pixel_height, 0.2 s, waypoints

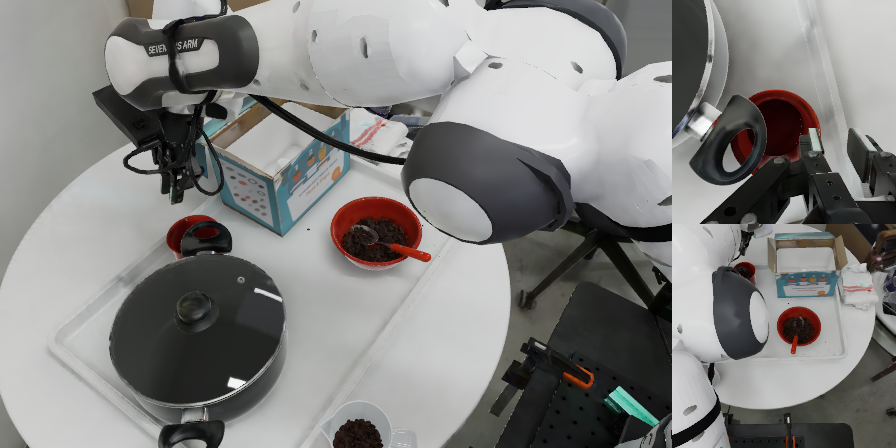R -269 597 609, -27 95 -16, -65 -5 76, 26. Camera 749, 0 74 67, 100 0 0

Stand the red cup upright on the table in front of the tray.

R169191147501505500499
